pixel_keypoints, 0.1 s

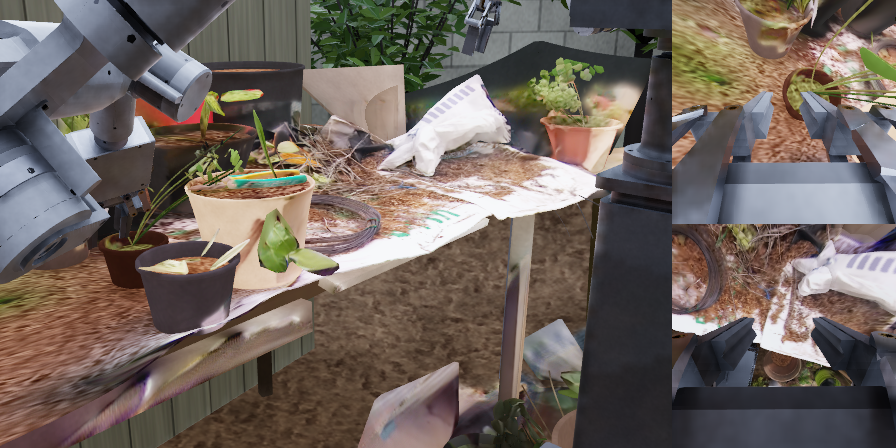R 284 -358 1465, -22 89 40, 46 -27 84, 62. L -312 11 963, -29 53 80, 81 -31 50, 32. Camera 399, 0 -95 -30

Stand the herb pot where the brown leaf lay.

R655154500631243498643239502 L272444511285511508254527512
